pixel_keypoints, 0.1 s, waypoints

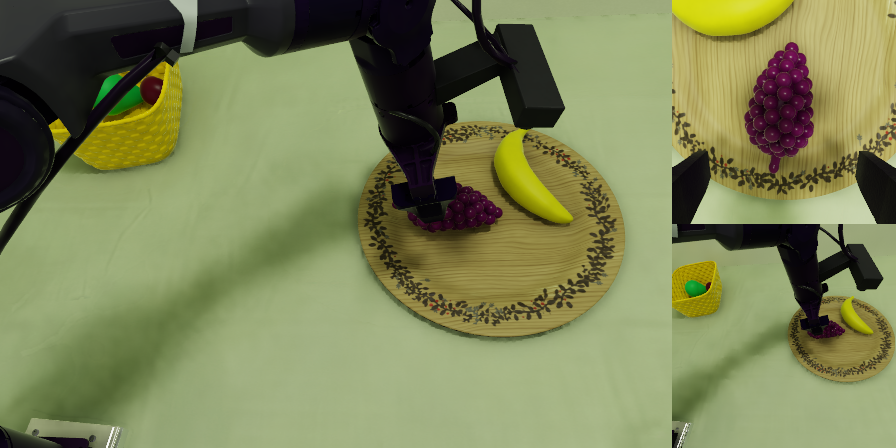R 92 -56 507, 31 47 83, 3 86 -51, 98. Camera 511, -11 -54 -83

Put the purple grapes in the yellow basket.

R576301491593355493601502489
